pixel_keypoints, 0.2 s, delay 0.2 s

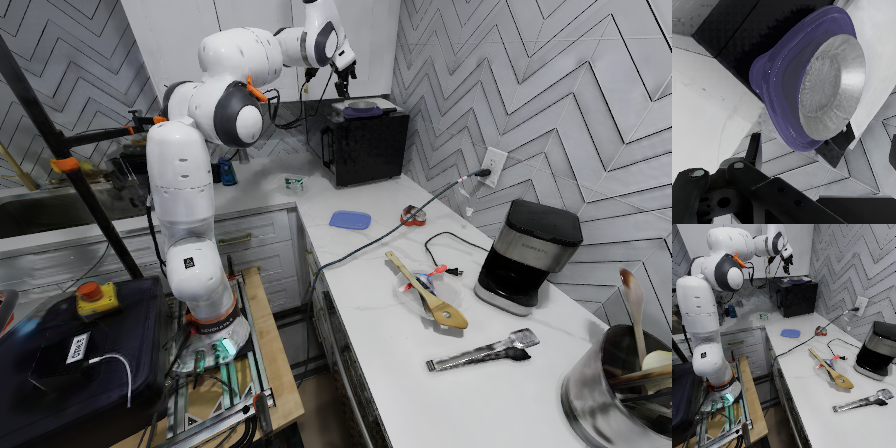R 60 -527 967, 33 23 91, 28 -95 13, 88. Camera 586, -1 -82 -58

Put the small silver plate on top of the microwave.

done
